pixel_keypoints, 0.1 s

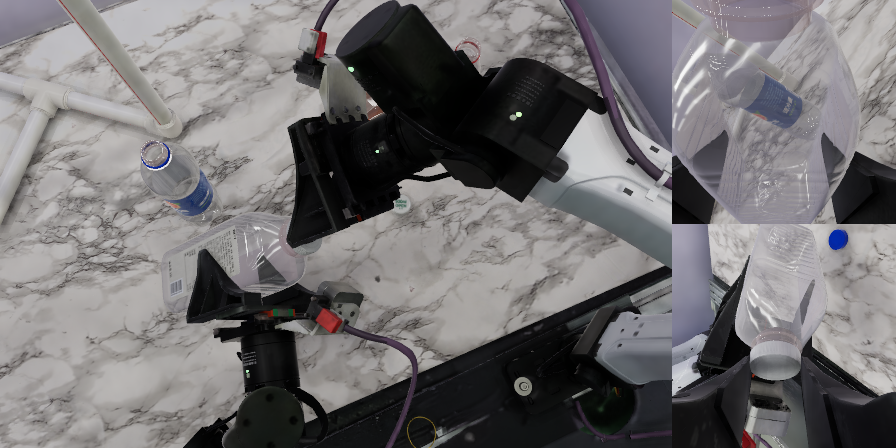R -27 1 547, -73 28 62, 58 -22 78, 39. L -110 43 625, -14 -95 29, 69 11 72, 77. Camera 777, 0 -24 -97

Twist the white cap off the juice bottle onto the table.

R573451487471520519478498459 L413718501424560480385553527
